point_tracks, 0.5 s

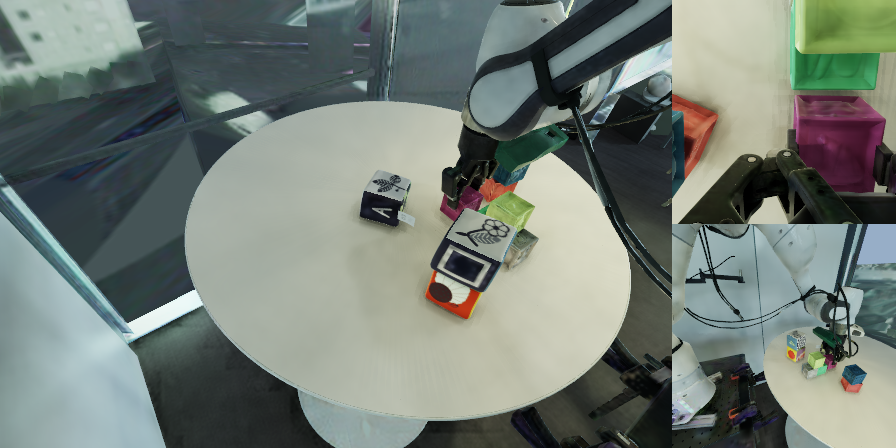R 254 -51 707, 0 71 71, -82 40 -40, 50. Camera 523, 0 -70 -71
0: (478.6, 147.2, 0.622)
1: (473.2, 192.2, 0.721)
2: (449.6, 205.1, 0.693)

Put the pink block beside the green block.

0: (478.8, 149.4, 0.626)
1: (466.7, 197.2, 0.717)
2: (456.7, 202.8, 0.705)
